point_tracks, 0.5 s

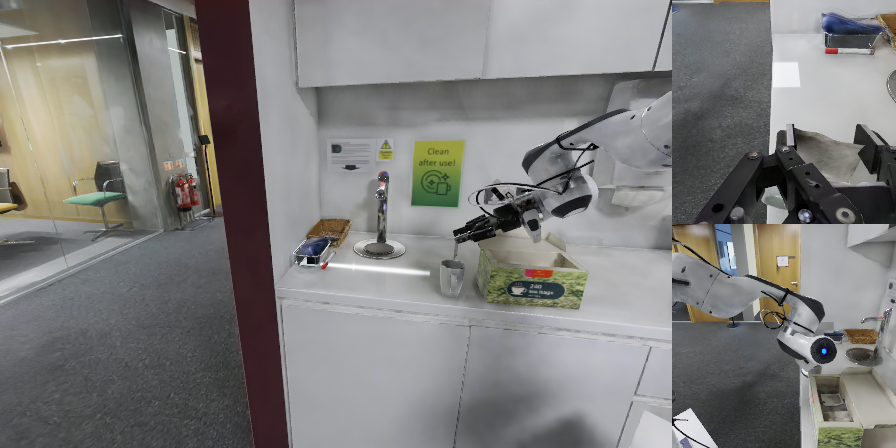R 354 37 946, -85 39 36, 25 -31 92, 53. Camera 535, -2 -95 -31
0: (499.9, 220.6, 0.903)
1: (458.6, 241.1, 0.913)
2: (456.3, 232.4, 0.980)

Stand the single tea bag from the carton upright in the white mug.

0: (496.9, 228.1, 0.915)
1: (455.5, 245.6, 0.945)
2: (454.8, 241.4, 0.976)
